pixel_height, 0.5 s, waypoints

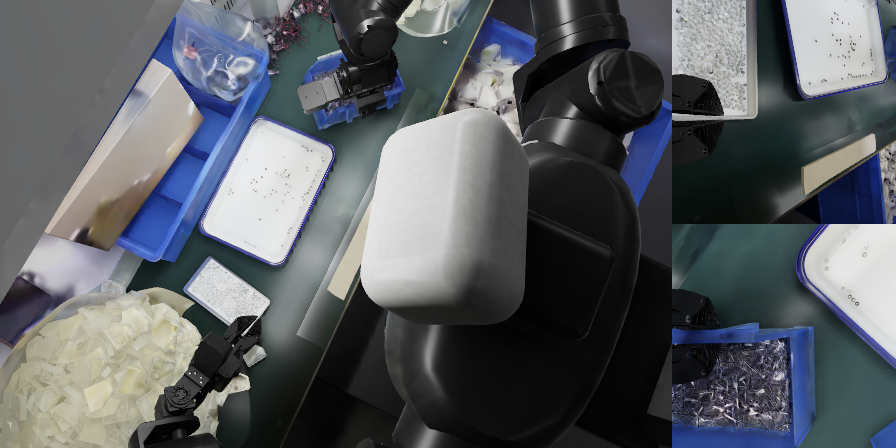R 56 1002 452, 0 98 18, -33 -17 93, 7. L -167 1028 -11, 41 71 57, 81 0 -58, 2. Camera 1052, 0 98 19, 100 0 0

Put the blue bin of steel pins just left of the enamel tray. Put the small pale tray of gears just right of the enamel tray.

R363098088501500499493 L259321045500500500498
